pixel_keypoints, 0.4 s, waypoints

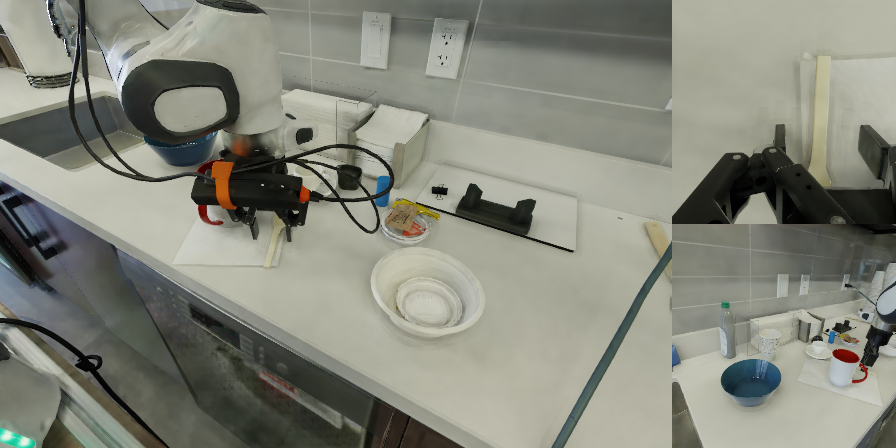R -111 18 586, 0 72 70, -100 -5 5, 57. Camera 411, 1 -78 -62

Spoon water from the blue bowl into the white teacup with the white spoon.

R428442515449523515427521512
